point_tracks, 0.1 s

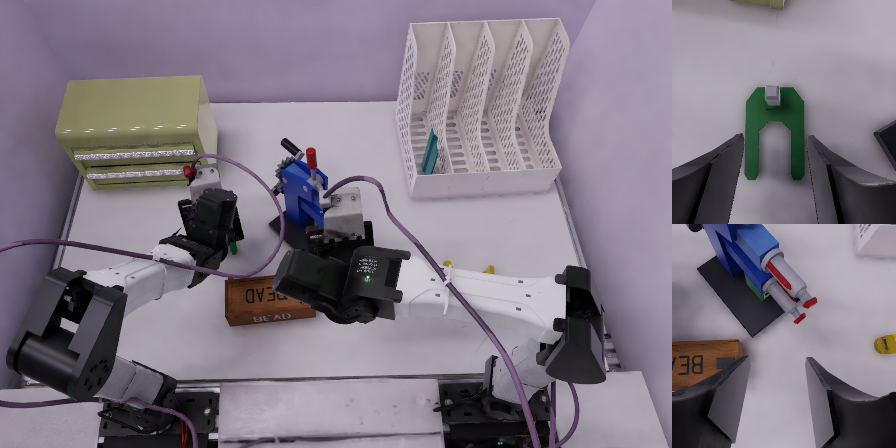R 12 47 823, -2 -48 88, 99 -10 -4, 47. L -248 -1 1014, -22 -40 89, 97 -21 15, 51. Camera 952, 2 -51 -86
0: (345.8, 295.1, 0.718)
1: (323.4, 254.0, 0.825)
2: (363.2, 249.9, 0.822)
10: (215.9, 249.4, 0.907)
11: (232.9, 220.1, 1.019)
12: (198.4, 227.4, 1.009)

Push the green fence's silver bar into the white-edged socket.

0: (345.9, 295.2, 0.718)
1: (323.2, 254.2, 0.825)
2: (363.5, 250.0, 0.822)
10: (214.6, 242.3, 0.931)
11: (231.4, 214.5, 1.043)
12: (198.0, 221.3, 1.033)
